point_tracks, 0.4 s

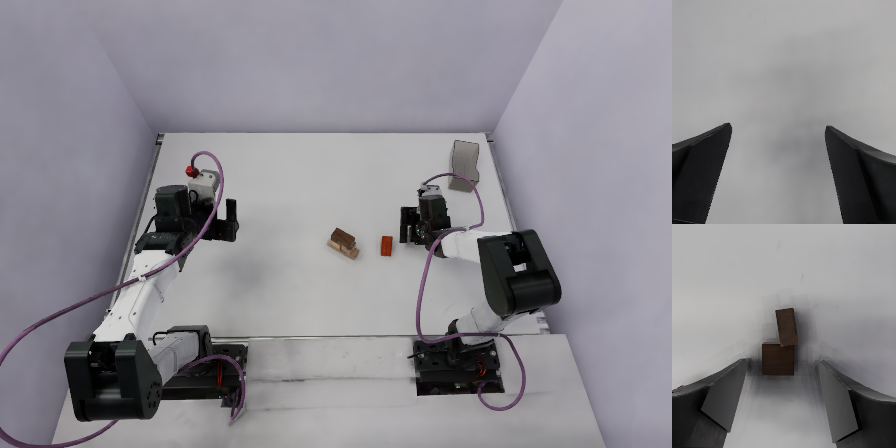R 236 25 1067, -2 -21 98, 100 0 2, 72. L -294 -7 913, 17 -34 93, 98 16 -12, 91. Camera 940, 3 -52 -86
0: (427.6, 243.0, 0.949)
1: (401.1, 232.3, 1.066)
2: (432.5, 232.4, 1.067)
10: (193.1, 239.3, 0.802)
11: (239.6, 224.7, 0.906)
12: (197.9, 217.6, 0.920)

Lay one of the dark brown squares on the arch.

0: (426.9, 242.4, 0.949)
1: (400.0, 230.9, 1.064)
2: (431.2, 230.9, 1.067)
10: (193.1, 239.3, 0.802)
11: (239.5, 224.7, 0.906)
12: (197.9, 217.6, 0.920)
